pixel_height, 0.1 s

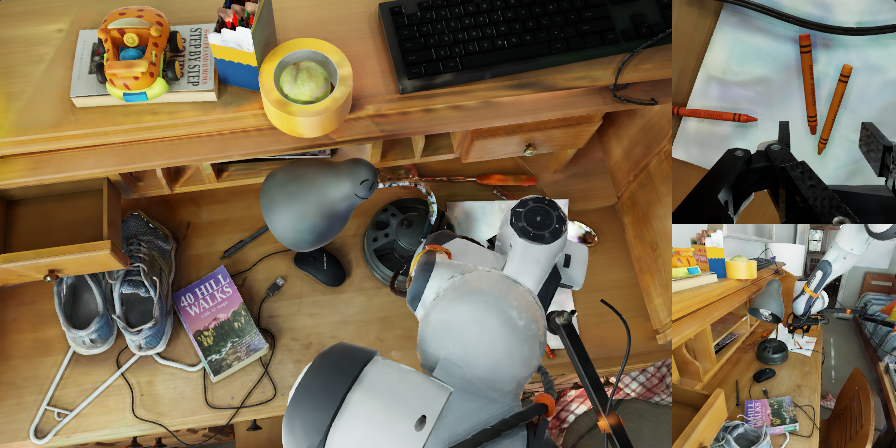R 305 1065 296, 16 99 3, -47 5 88, 55. Camera 1115, 0 93 36, 100 0 0

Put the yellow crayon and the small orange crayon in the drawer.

R511286032503502501501
